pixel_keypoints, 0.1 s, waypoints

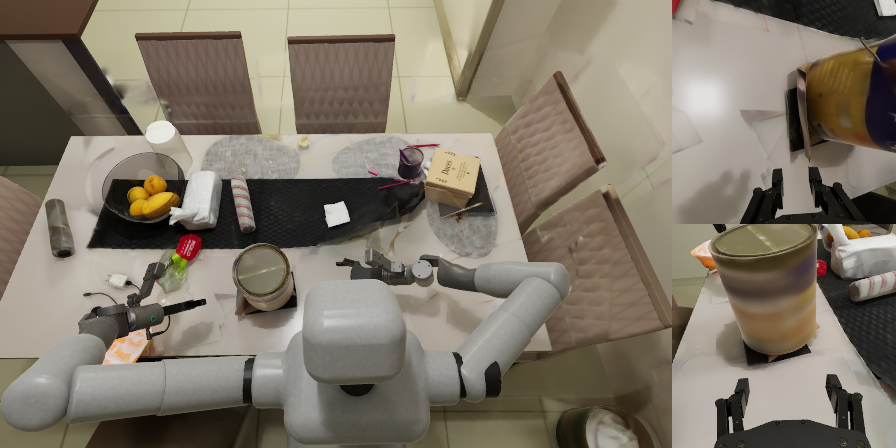R 8 160 1151, -96 6 28, 9 -88 47, 72. L -406 234 1108, 47 -1 88, 85 -26 -45, 25. Camera 1220, 0 -48 -88

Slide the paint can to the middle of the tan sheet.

done
